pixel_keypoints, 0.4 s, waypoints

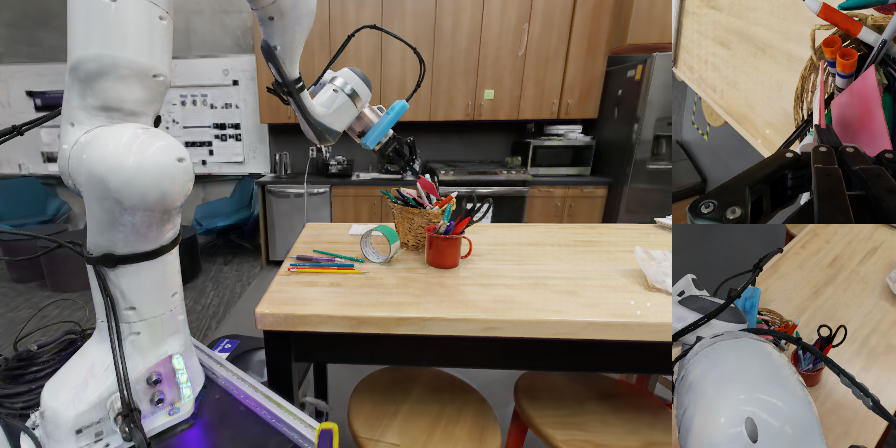R 212 -129 913, 74 66 15, -66 75 -2, 2. Camera 317, -2 -96 -27

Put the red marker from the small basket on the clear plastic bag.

R534337471569384471565391471
